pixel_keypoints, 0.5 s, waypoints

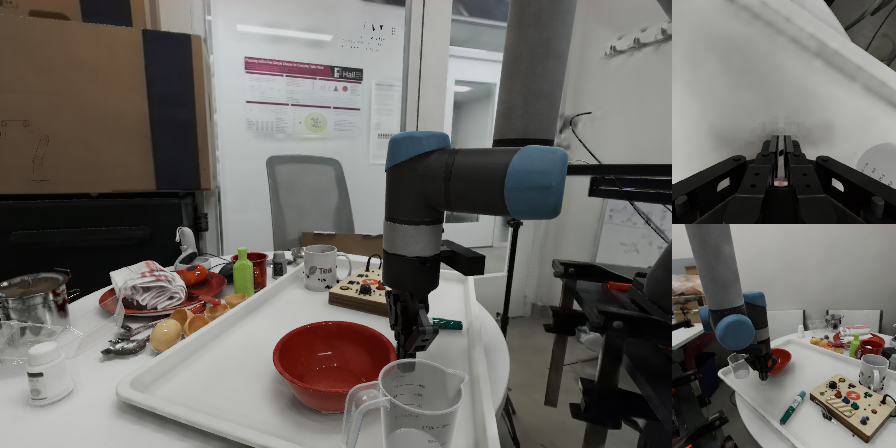R 98 186 456, -1 98 18, 18 18 -97, 5. Camera 307, 1 -98 -18

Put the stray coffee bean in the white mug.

R578511475570633472576644482
